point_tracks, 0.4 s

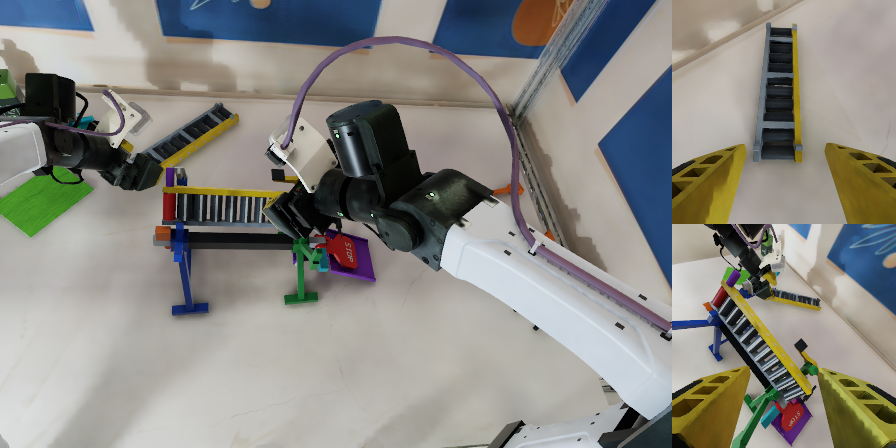R -59 -52 596, -63 -15 76, 58 -74 33, 67. L -354 -117 808, 36 -3 93, 79 55 -29, 77. Camera 699, 12 -53 -84
0: (350.6, 195.0, 0.505)
1: (272.1, 209.4, 0.582)
2: (311.5, 163.2, 0.611)
10: (84.7, 151.7, 0.696)
11: (160.7, 173.7, 0.794)
12: (125.9, 146.8, 0.822)

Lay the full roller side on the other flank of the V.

0: (387.3, 171.5, 0.477)
1: (288.9, 173.9, 0.536)
2: (338.7, 146.5, 0.584)
10: (88.9, 146.7, 0.703)
11: (163.7, 168.0, 0.802)
12: (128.9, 139.7, 0.827)
